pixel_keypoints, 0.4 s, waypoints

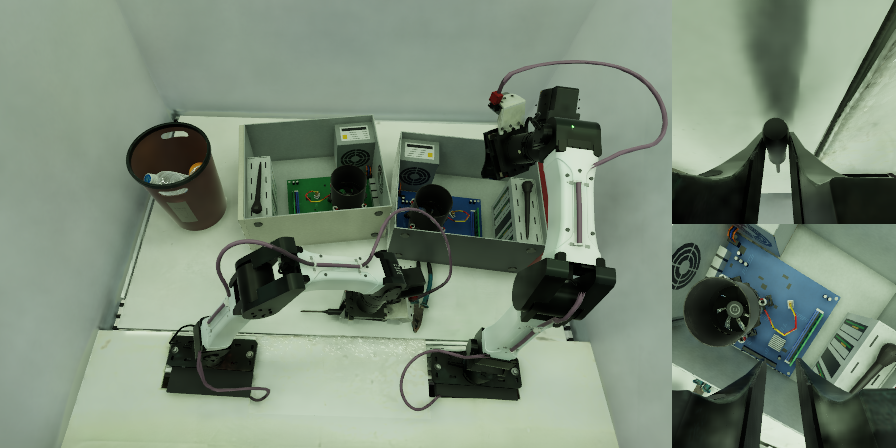R 341 -122 880, -28 -8 96, 91 -33 24, 24. L 23 215 975, -17 48 86, -1 87 -49, 17. Camera 990, 0 -48 -88

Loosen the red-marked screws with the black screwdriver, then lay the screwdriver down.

R694414500644424499662413501 L519605490510635496510623488
